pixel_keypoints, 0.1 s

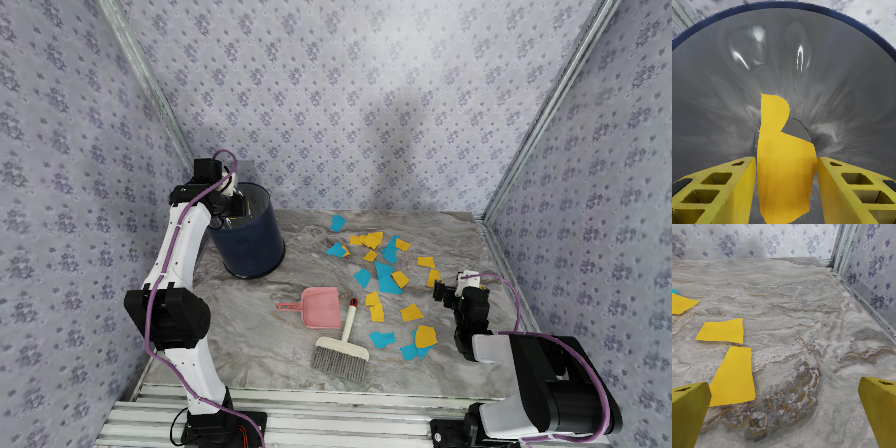R 386 193 838, 26 -39 88, 97 12 -23, 93. L -310 -46 814, -3 4 100, 100 -7 3, 37. Camera 831, -2 -68 -73

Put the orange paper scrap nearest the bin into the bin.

R627630500 L382464480405466483390467483
